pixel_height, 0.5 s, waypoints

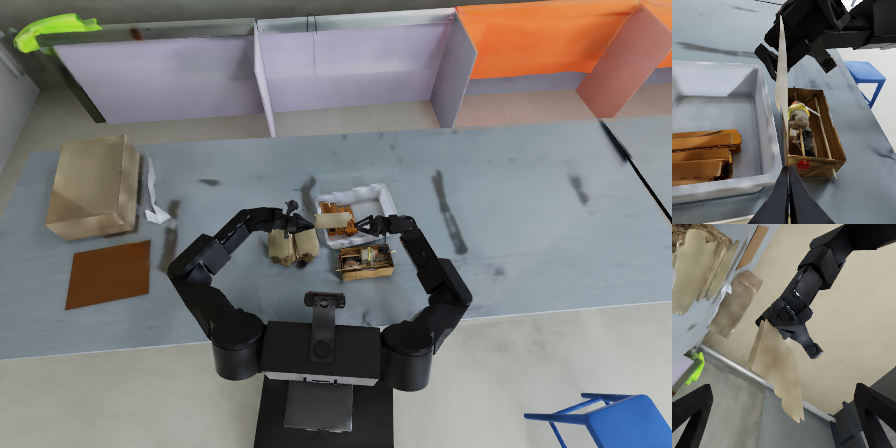R 88 1107 641, -100 1 -8, 4 -81 -59, 94. L -81 1116 647, 95 33 1, 7 -18 -98, 0. Camera 1333, 1 86 51, 100 -1 0

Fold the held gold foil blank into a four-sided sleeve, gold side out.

R357226227500500501499 L312227214500501500499
